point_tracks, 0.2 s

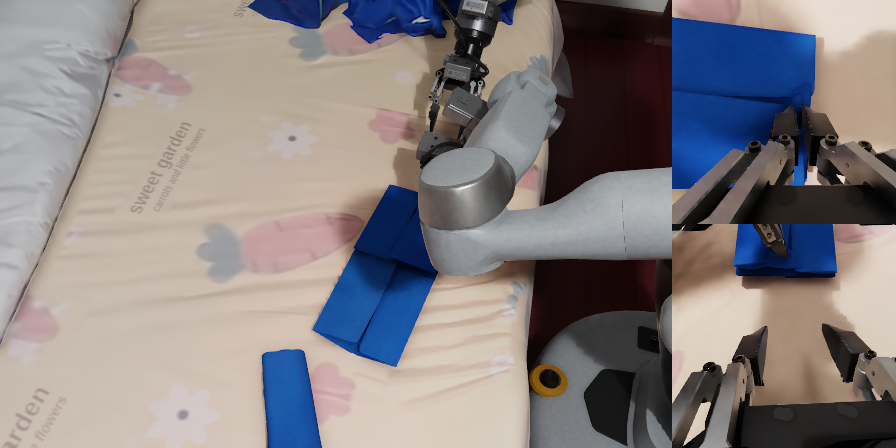R 203 -167 1366, -26 96 11, -93 -27 23, 51. L 164 -51 1311, -38 42 83, 35 -76 54, 9. Camera 1005, 0 -65 -76
0: (463.1, 70.9, 1.353)
1: (463.8, 139.1, 1.358)
2: (427.1, 129.7, 1.374)
10: (462.5, 162.5, 1.211)
11: (429.9, 189.3, 1.319)
12: (425.4, 201.2, 1.303)

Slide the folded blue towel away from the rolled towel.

0: (463.0, 70.8, 1.352)
1: (463.5, 139.0, 1.358)
2: (427.2, 129.7, 1.374)
10: (462.5, 162.5, 1.211)
11: (429.3, 191.0, 1.316)
12: (426.1, 199.4, 1.305)
